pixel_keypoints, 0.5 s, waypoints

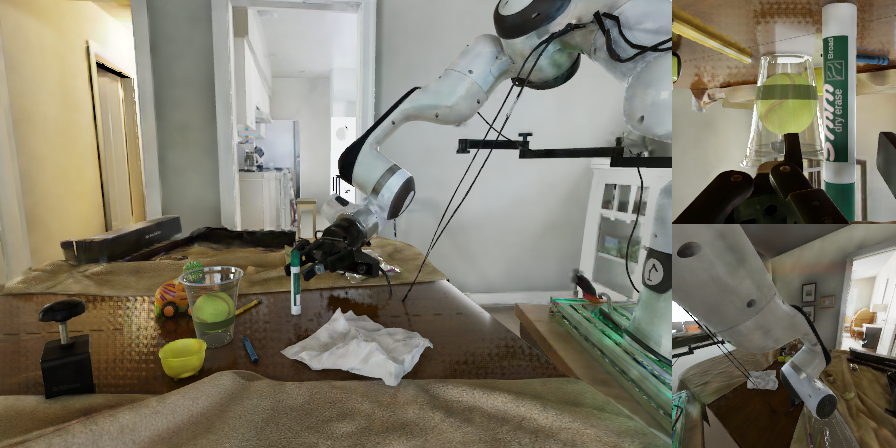R -70 89 693, -60 43 -68, 78 11 -62, 45. Camera 282, 0 -99 -17

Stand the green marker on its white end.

R514512541467547547494556545
